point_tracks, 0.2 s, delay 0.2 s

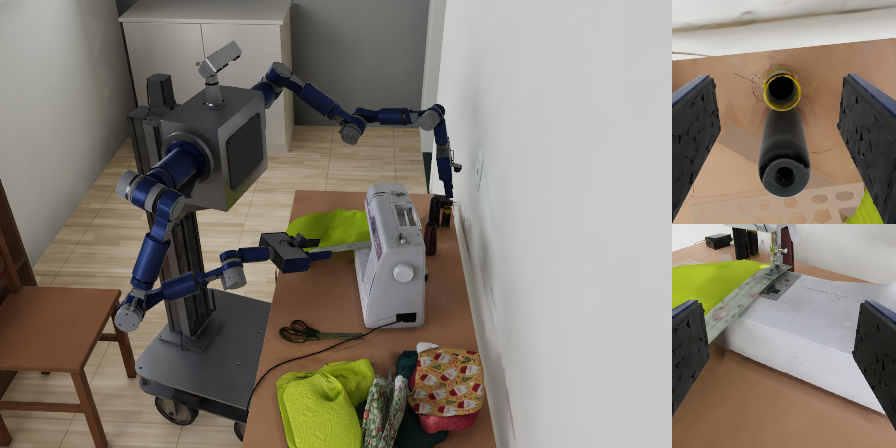R -44 75 1886, 81 -5 58, 53 47 -70, 62. L 399 -119 2217, 22 82 53, -14 56 -82, 52. Camera 1309, 0 -83 -56
0: (287.1, 251.8, 1.816)
1: (314.5, 242.2, 1.915)
2: (328.5, 255.8, 1.857)
10: (444.7, 160.7, 2.154)
11: (449.2, 195.8, 2.188)
12: (449.1, 185.2, 2.246)

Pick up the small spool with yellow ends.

0: (287.1, 251.8, 1.816)
1: (314.5, 242.1, 1.915)
2: (328.6, 255.9, 1.857)
10: (443.3, 172.9, 2.176)
11: (448.0, 207.2, 2.212)
12: (447.8, 196.5, 2.269)
